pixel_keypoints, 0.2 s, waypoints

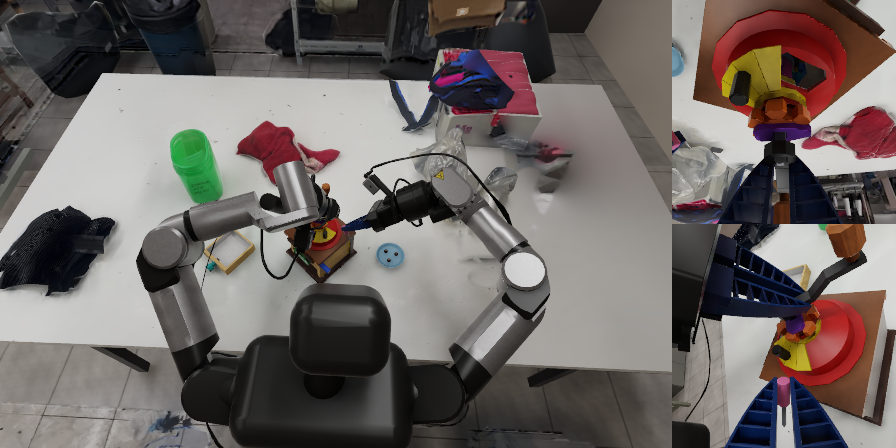R 30 11 1010, -86 31 42, 30 -36 88, 10. L -41 -39 1031, 13 8 99, -97 -21 14, 12. Camera 1051, 0 -55 -83

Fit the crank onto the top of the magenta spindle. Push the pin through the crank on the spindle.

R552485500511508504512504496 L477473504481479503488482504
